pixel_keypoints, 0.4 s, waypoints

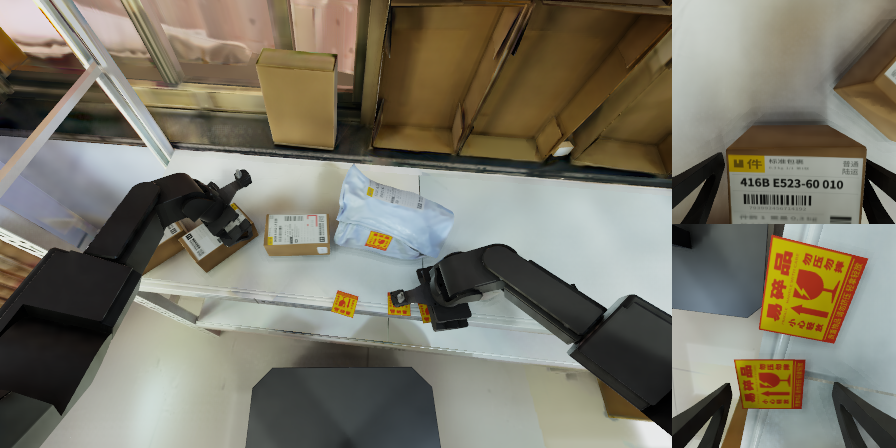R 206 173 637, 0 51 86, -14 -85 50, 77. L -235 -6 701, 24 28 93, 67 64 -36, 99. Base. Camera 651, 0 -50 -87

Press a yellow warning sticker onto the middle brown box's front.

R615596499602656501589593497 L368471506411513516393481495 B500500500
